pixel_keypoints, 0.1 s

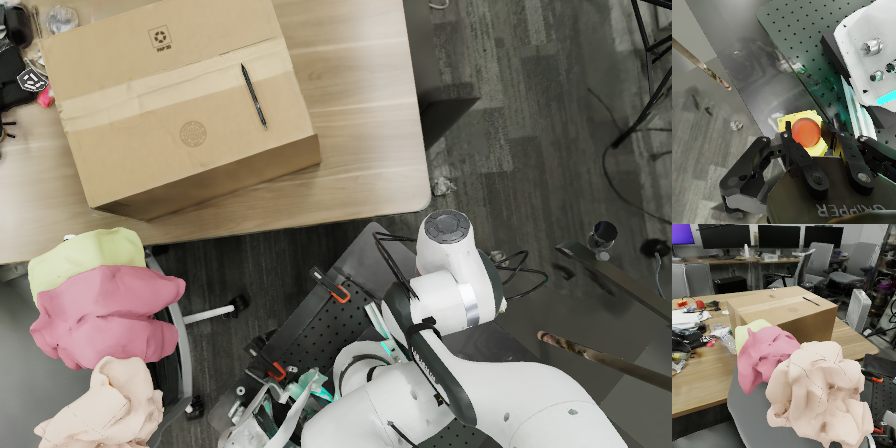R 212 174 1027, 13 50 86, -95 31 -4, 41. Camera 1136, 0 -9 -100

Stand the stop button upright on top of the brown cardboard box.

R602588491604619491595624493
